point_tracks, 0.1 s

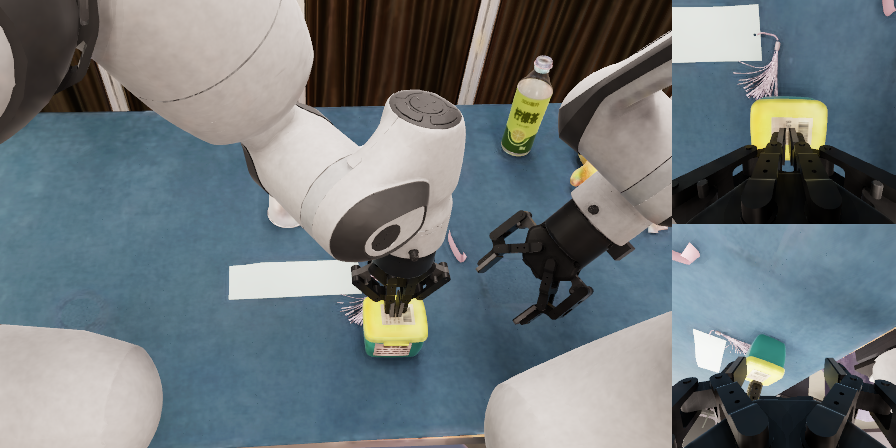R 228 94 767, -61 64 46, 46 77 -45, 77. L 81 109 764, -1 66 75, 100 -3 4, 5. Camera 747, 3 -65 -76
0: (572.7, 237.1, 0.711)
1: (481.5, 264.1, 0.789)
2: (523.7, 322.1, 0.745)
10: (404.1, 248.8, 0.674)
11: (404.8, 303.7, 0.765)
12: (386.5, 304.4, 0.764)

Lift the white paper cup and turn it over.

0: (572.7, 237.1, 0.712)
1: (481.5, 264.2, 0.789)
2: (523.8, 322.2, 0.745)
10: (386.8, 220.9, 0.649)
11: (412.9, 278.7, 0.738)
12: (362.8, 282.2, 0.741)
